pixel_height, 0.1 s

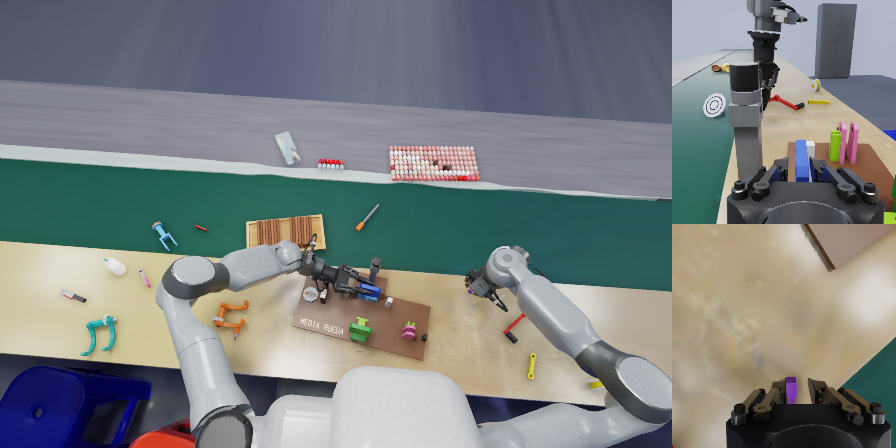R 456 1200 357, 5 99 9, -66 -3 75, 27. L 123 1156 347, 94 26 -25, -25 -2 -97, 26. Camera 1256, 1 90 45, 100 -1 0

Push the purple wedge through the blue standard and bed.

R475287059501498494501 L371289100500500500502
